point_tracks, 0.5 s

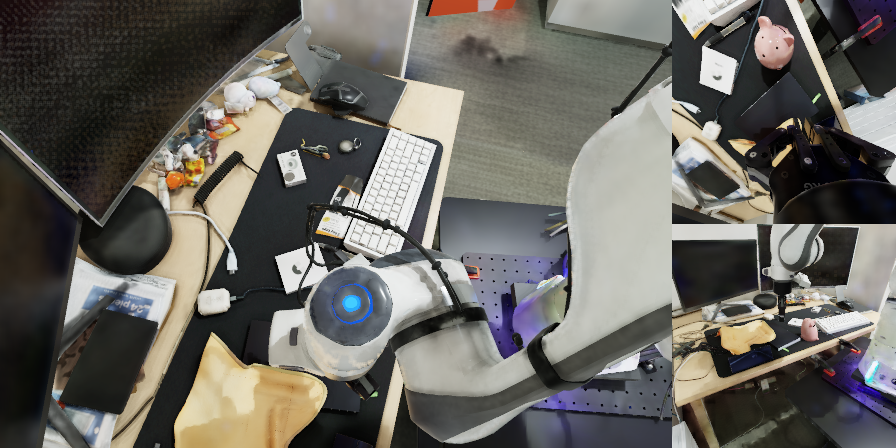R 4 222 679, -2 45 89, 67 67 -32, 17. Camera 839, 0 -46 -89
0: (340.7, 350.6, 0.571)
1: (330.8, 355.6, 0.685)
2: (346.8, 373.9, 0.673)

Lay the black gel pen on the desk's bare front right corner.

0: (342.7, 295.5, 0.600)
1: (336.8, 307.6, 0.715)
2: (346.1, 328.8, 0.699)
